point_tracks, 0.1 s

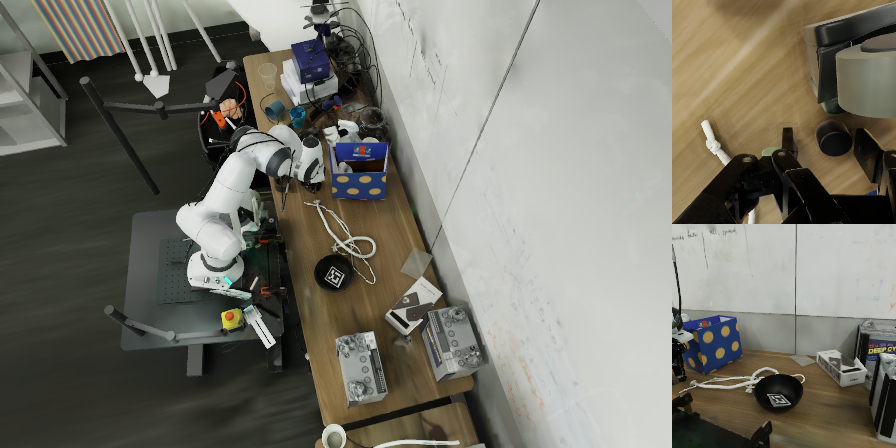R -93 -172 2282, 3 47 88, 53 -75 39, 46. Camera 1980, 0 -46 -89
0: (314.6, 173.1, 2.176)
1: (312.5, 192.5, 2.269)
2: (320.1, 182.4, 2.294)

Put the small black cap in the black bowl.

0: (316.0, 173.4, 2.191)
1: (314.1, 192.8, 2.284)
2: (321.4, 182.6, 2.309)
